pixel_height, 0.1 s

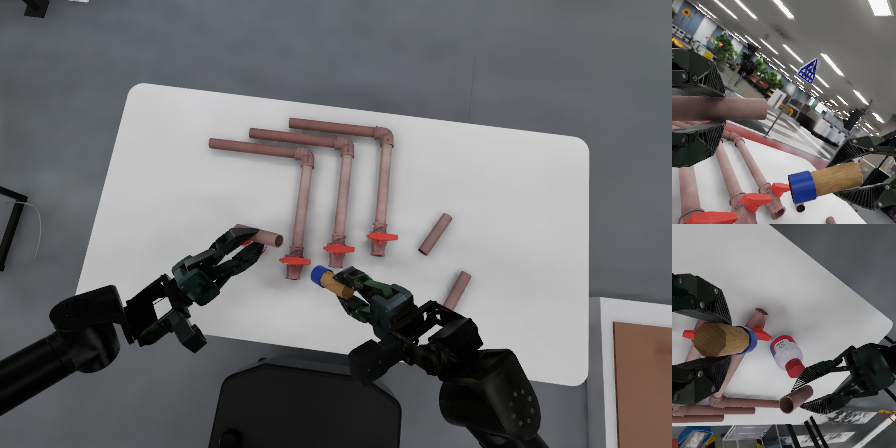R 7 775 46, -62 68 38, -14 -58 80, 32. L -152 772 139, 79 4 62, 32 83 -46, 25. Camera 964, 0 98 21, 100 0 0

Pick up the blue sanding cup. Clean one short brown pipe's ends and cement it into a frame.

R335289186492497484468 L243241188491487489475
